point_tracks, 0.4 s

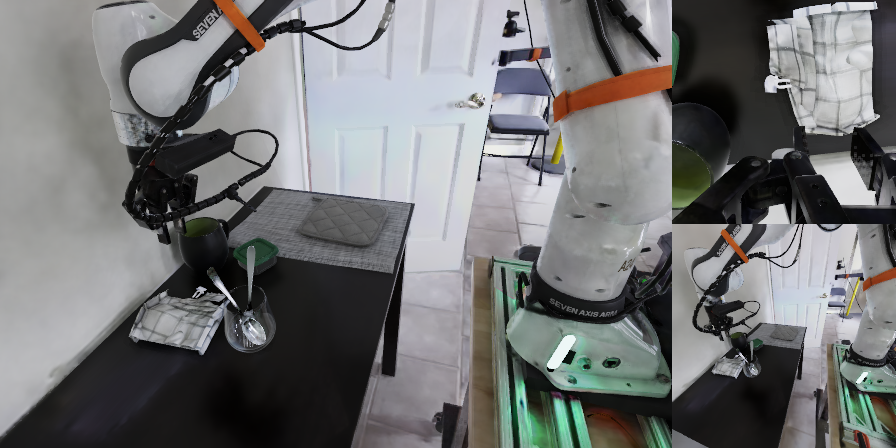R -286 14 662, -4 86 51, -41 46 -79, 30. Camera 552, -3 -85 -53
0: (158.6, 168.0, 0.600)
1: (182.7, 225.4, 0.682)
2: (161.0, 239.0, 0.642)

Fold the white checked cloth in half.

0: (150.9, 164.7, 0.599)
1: (179.3, 220.6, 0.684)
2: (157.3, 235.0, 0.646)
